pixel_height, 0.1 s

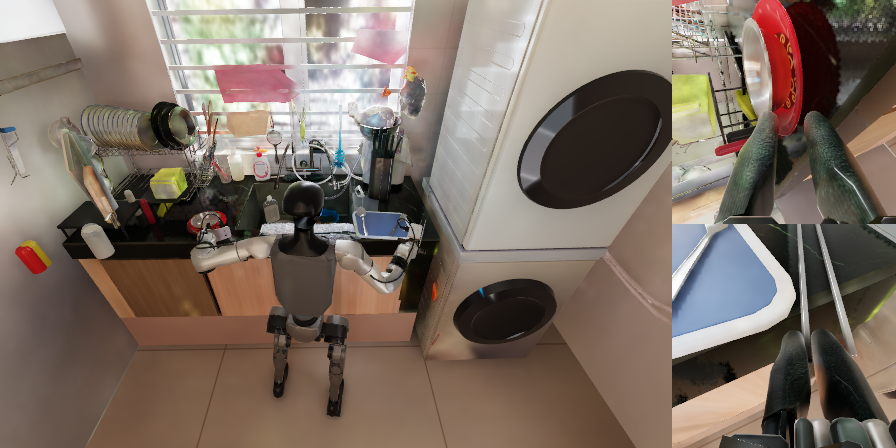R 333 877 1000, 35 49 80, 92 0 -40, 5. L -551 836 1019, -36 43 83, 17 90 -40, 18. Camera 886, 0 61 79, 100 0 0

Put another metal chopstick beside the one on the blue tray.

R414243010500499500513 L207233049500500500501
